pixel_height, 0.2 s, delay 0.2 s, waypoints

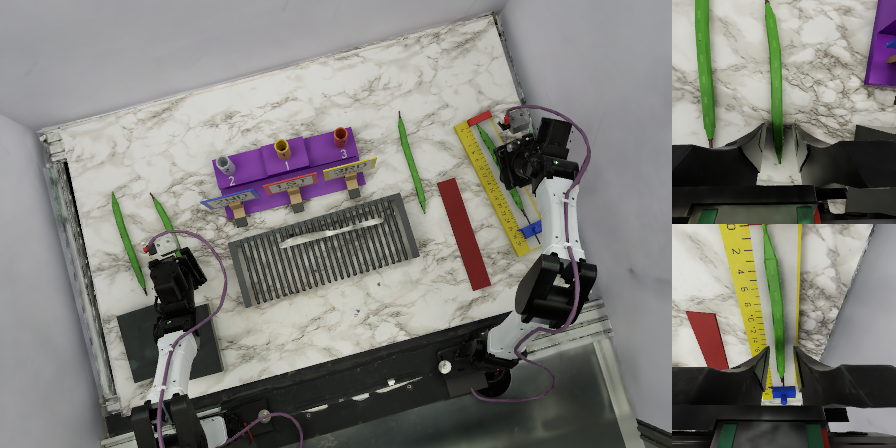R 405 1291 268, -14 93 35, 92 -1 39, 40. L -358 1324 55, -27 70 66, 92 -1 38, 41. Camera 1342, 0 99 11, 100 0 0

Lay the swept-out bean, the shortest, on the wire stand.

R505170031503498503501 L184264019499500500501
